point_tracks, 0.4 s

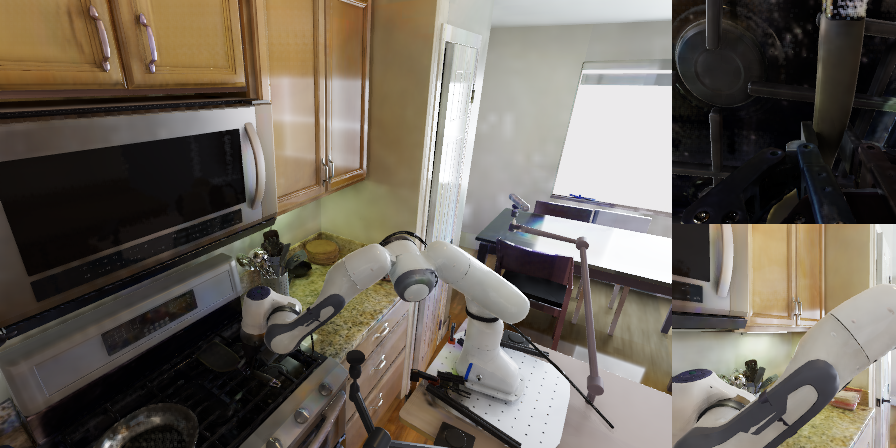R -288 498 1206, -18 87 47, -48 34 -81, 22. Camera 985, 0 -92 -38
0: (253.3, 346.1, 1.149)
1: (254.9, 367.0, 1.223)
2: (246.5, 375.4, 1.188)

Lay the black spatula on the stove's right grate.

0: (248.9, 348.6, 1.142)
1: (248.5, 371.7, 1.206)
2: (244.4, 375.8, 1.189)
